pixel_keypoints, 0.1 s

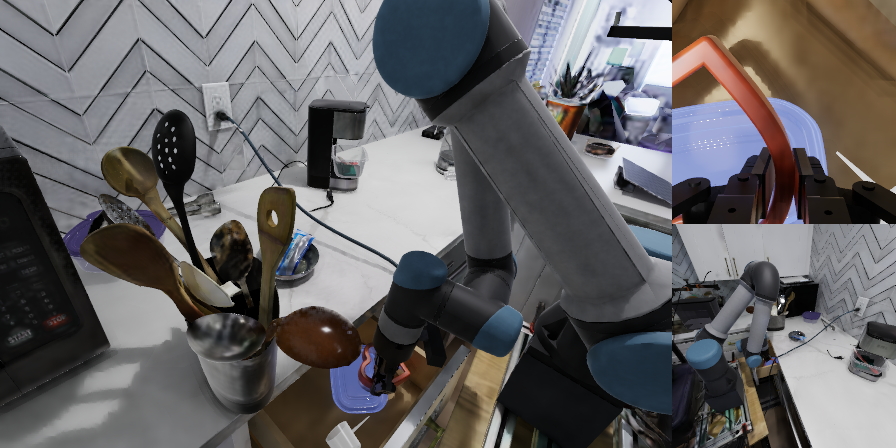R 83 319 648, -19 87 46, -9 46 -89, 12. Camera 463, 6 -85 -53

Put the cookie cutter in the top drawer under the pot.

R555679509539723523539758495
